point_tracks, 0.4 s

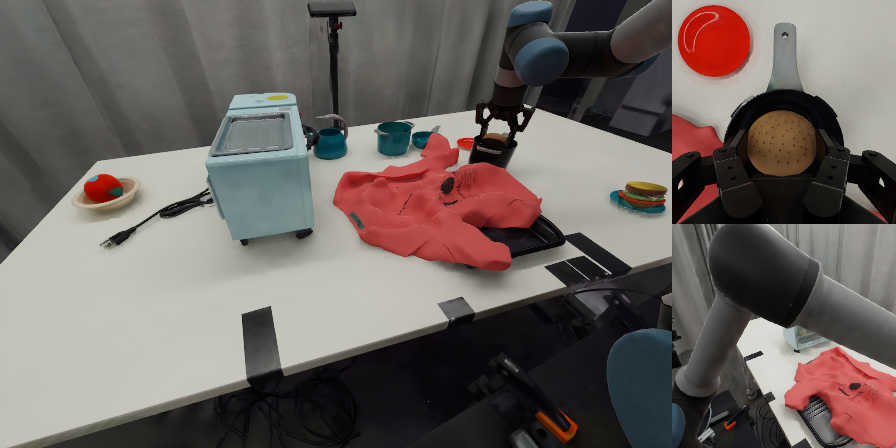R 461 -254 781, 21 62 76, 75 40 -53, 58. Camera 407, -4 -78 -63
0: (508.3, 94.2, 0.690)
1: (482.8, 132.3, 0.802)
2: (511.9, 138.4, 0.760)

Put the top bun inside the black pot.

0: (506.5, 101.8, 0.702)
1: (479.5, 138.0, 0.816)
2: (512.9, 145.3, 0.768)
